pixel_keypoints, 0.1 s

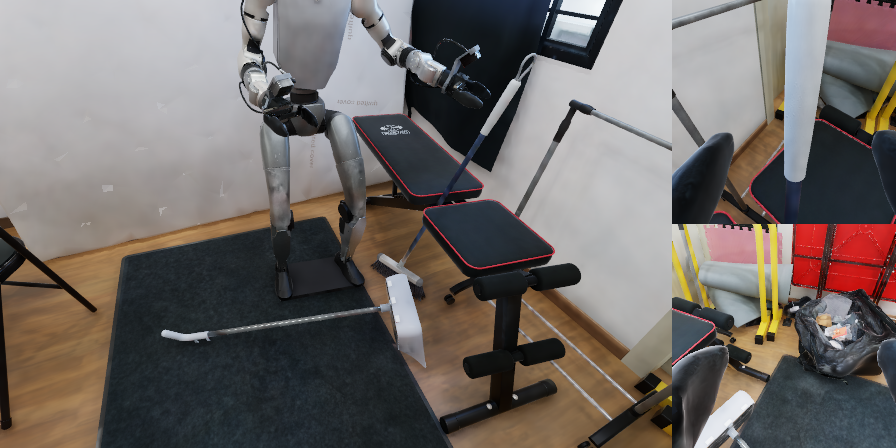R -88 -229 852, 65 64 -41, -74 40 -54, 84. L 403 -344 976, 80 56 -23, -55 52 -65, 84. Camera 1160, 3 -78 -62

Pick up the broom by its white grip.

L610285499642324503651308497
